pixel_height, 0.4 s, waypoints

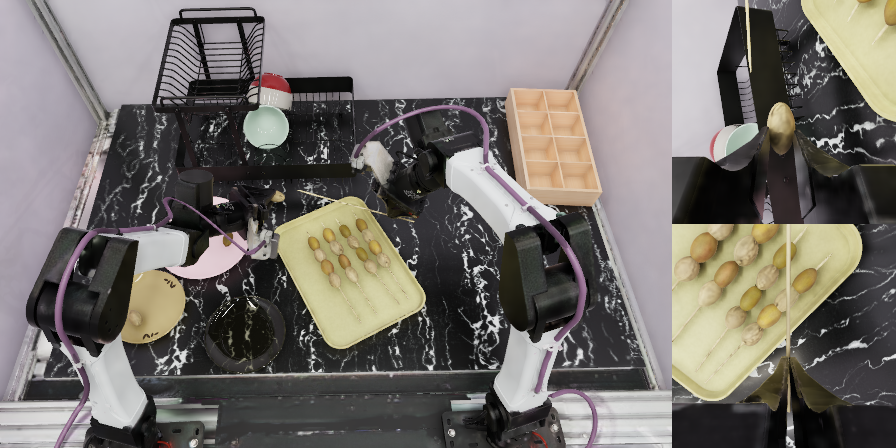R 97 826 540, -54 82 18, 30 -2 95, 2. L -142 850 590, 80 38 47, -17 89 -43, 19. Camera 956, -1 85 53, 100 1 0

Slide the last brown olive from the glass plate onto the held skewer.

R390213130498497500498 L274192119506499498498
